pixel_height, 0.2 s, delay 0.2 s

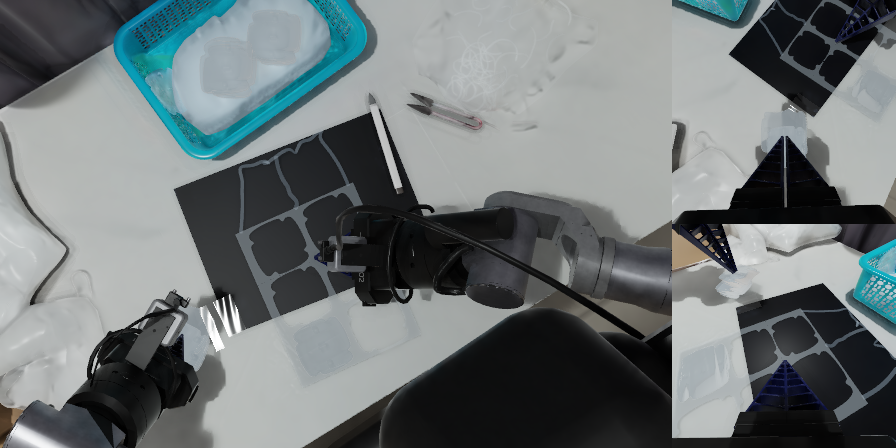R -20 1229 70, -78 62 -2, -2 0 100, 0. L -203 1196 -34, 24 87 44, 87 1 -49, 5. Camera 1243, 0 100 9, 100 0 0

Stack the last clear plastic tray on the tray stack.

R321258012500500499500 L172353027499494499495
